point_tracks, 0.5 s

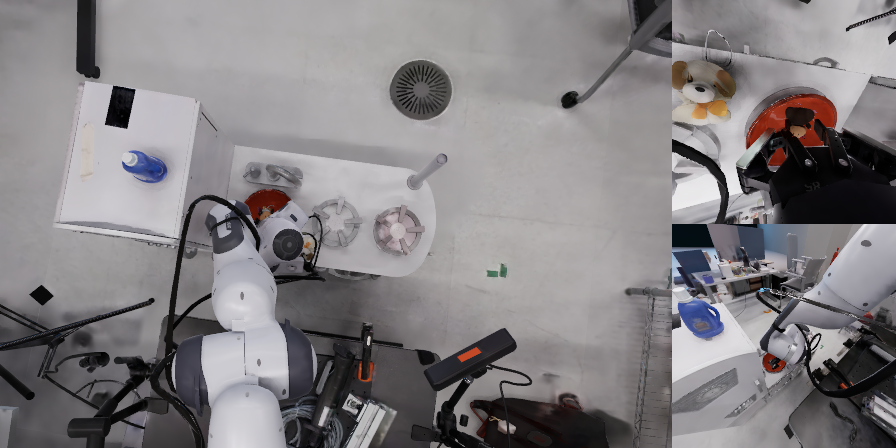R -196 2 1469, -28 -12 95, -96 1 -28, 46. Camera 1474, 0 -10 -100
0: (271.1, 230.4, 1.355)
1: (276.0, 224.6, 1.479)
2: (251.7, 224.7, 1.460)

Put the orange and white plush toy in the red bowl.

0: (282.7, 236.9, 1.274)
1: (293.6, 236.9, 1.399)
2: (265.2, 232.9, 1.387)
